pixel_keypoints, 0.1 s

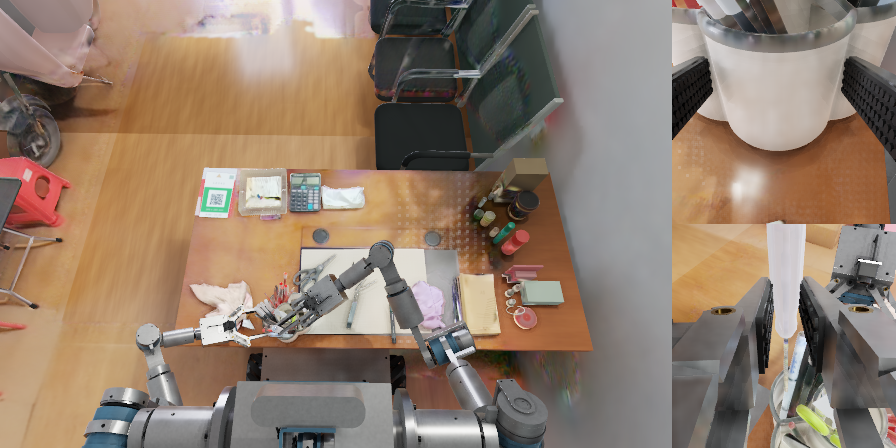R -155 297 1131, -76 60 27, -50 -79 34, 15. L -220 318 1298, 91 -8 41, 26 88 -40, 74. Camera 1365, 0 -41 -91

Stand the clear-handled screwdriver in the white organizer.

R478621508449659511445650506 L397654500435662503432628497
